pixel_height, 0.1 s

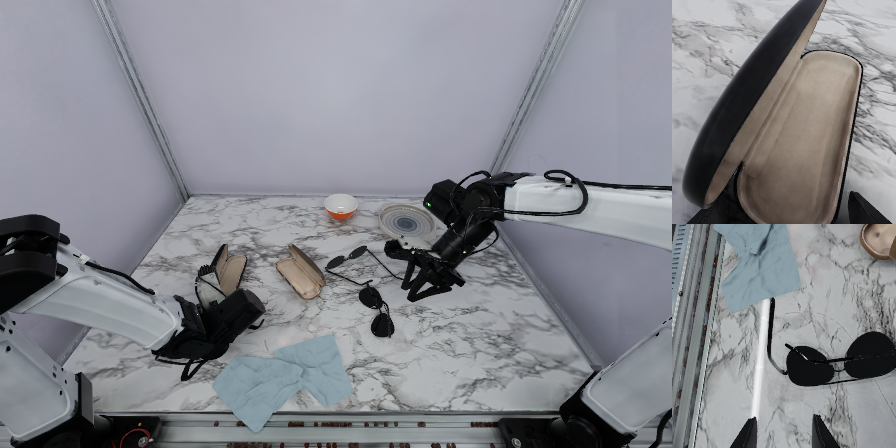R 156 430 309, -57 79 -25, -8 24 97, 32. L -268 555 364, -29 52 80, 92 -8 39, 73. Camera 571, 1 64 77, 100 -1 0

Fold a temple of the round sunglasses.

R411290142500500500499 L224304034497503502501
